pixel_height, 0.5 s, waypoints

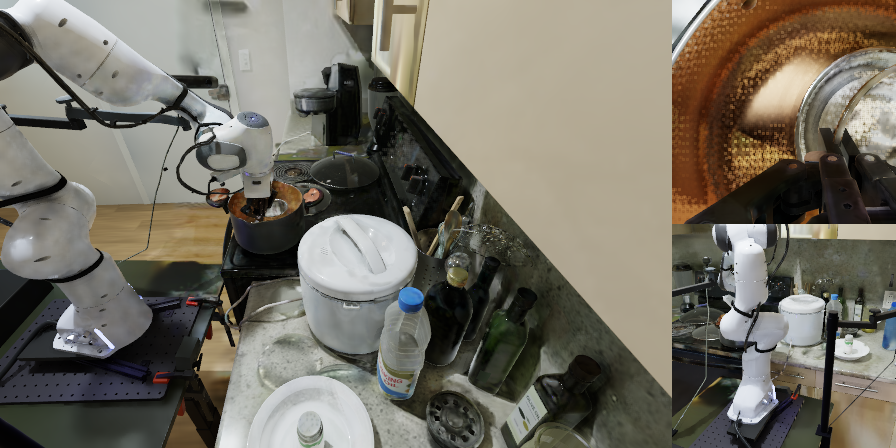R -234 562 792, -13 97 22, 58 -11 80, 4. Camera 639, 0 59 80, 100 0 0

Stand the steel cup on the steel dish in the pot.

R263218075500500501496
